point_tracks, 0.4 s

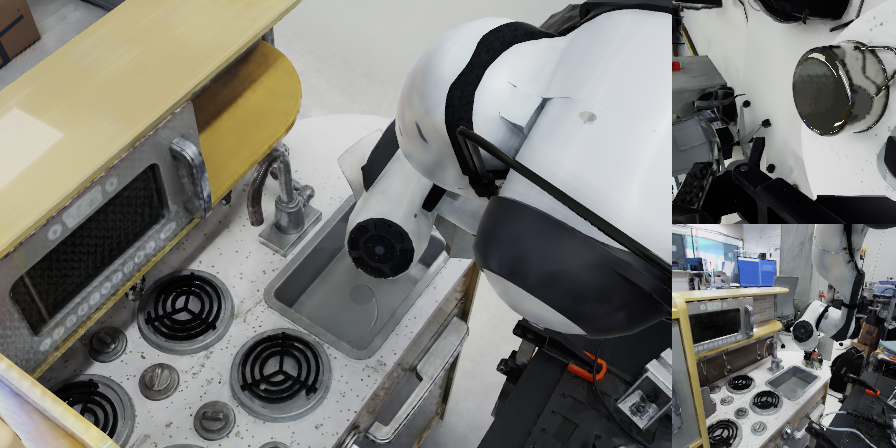R 113 -82 1140, 21 -32 93, -14 93 35, 83. Camera 997, 0 -61 -79
0: (407.7, 188.1, 1.029)
1: (425.3, 127.1, 1.122)
2: (412.4, 199.2, 1.158)

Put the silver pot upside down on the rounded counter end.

0: (406.9, 188.4, 1.033)
1: (424.6, 127.6, 1.126)
2: (411.6, 199.5, 1.162)
